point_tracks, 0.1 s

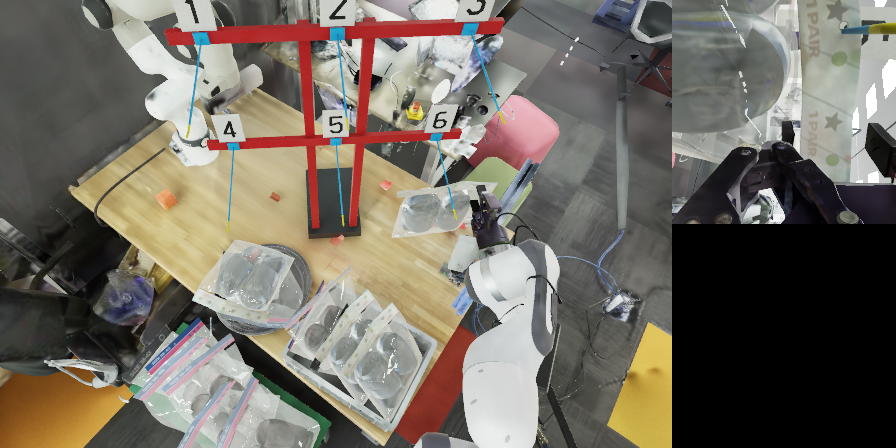R 364 -72 1099, -9 -83 55, -1 -56 -83, 57. Camera 1439, 1 -50 -86
0: (491.3, 235.2, 1.032)
1: (473.6, 204.8, 1.130)
2: (481.5, 186.6, 1.067)

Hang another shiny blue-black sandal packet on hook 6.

0: (498.6, 262.6, 0.996)
1: (479.4, 228.8, 1.095)
2: (487.7, 211.5, 1.031)
